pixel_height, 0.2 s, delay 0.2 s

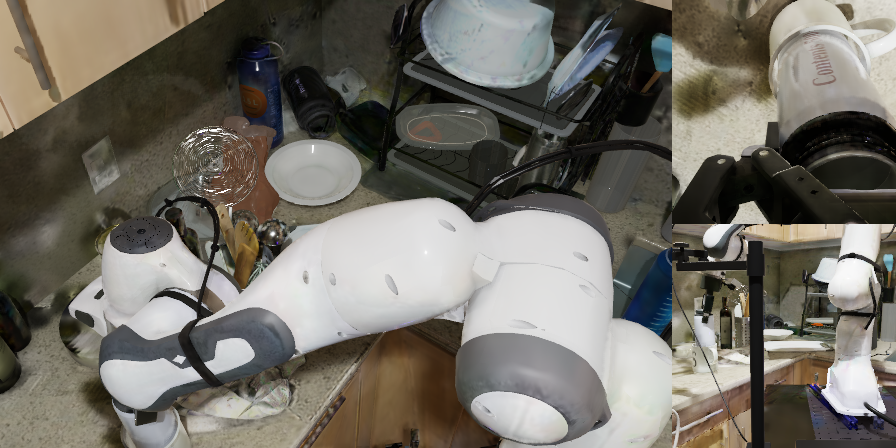R -288 860 444, -21 98 -8, 36 0 -93, 70. Camera 1206, 0 73 68, 100 0 0

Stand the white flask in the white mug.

R137400343499499500518
